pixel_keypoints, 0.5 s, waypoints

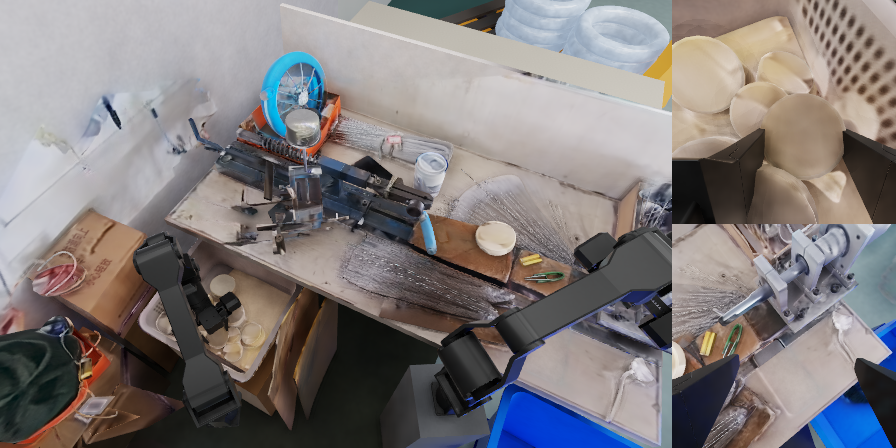R 497 122 692, 48 30 83, 42 75 -51, 86. L -339 315 1147, 23 82 52, -77 48 -42, 51. Camera 891, 1 -56 -83

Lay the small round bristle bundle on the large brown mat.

R797587500763567502813647498 L363613463371670469391648468
